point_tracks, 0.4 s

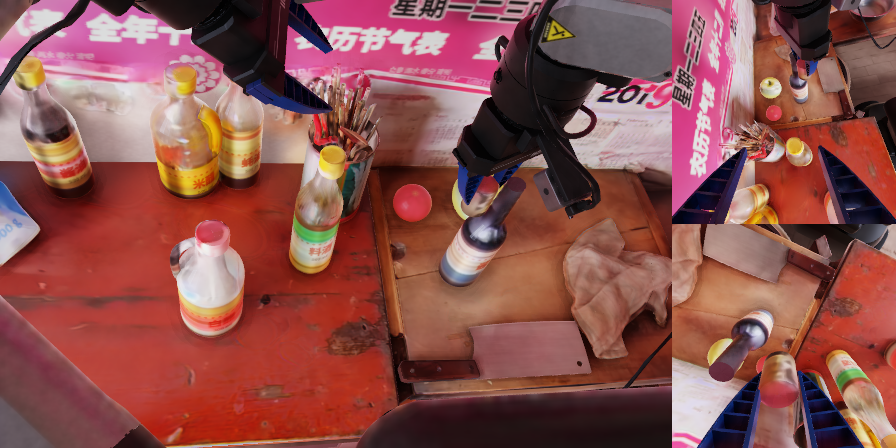R 175 -43 756, -11 54 84, -88 34 -33, 34. L -18 -150 628, 61 32 73, 0 92 -40, 69. Camera 825, 16 -53 -83
0: (514.1, 122.0, 0.655)
1: (497.1, 181.5, 0.765)
2: (461.8, 195.8, 0.747)
10: (231.5, 7.2, 0.541)
11: (317.5, 112.6, 0.611)
12: (318.9, 39.9, 0.646)

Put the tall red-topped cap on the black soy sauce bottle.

0: (564.8, 84.4, 0.615)
1: (523.0, 156.7, 0.719)
2: (510.0, 162.1, 0.711)
10: (231.5, 7.2, 0.541)
11: (317.6, 112.8, 0.610)
12: (318.9, 39.5, 0.646)
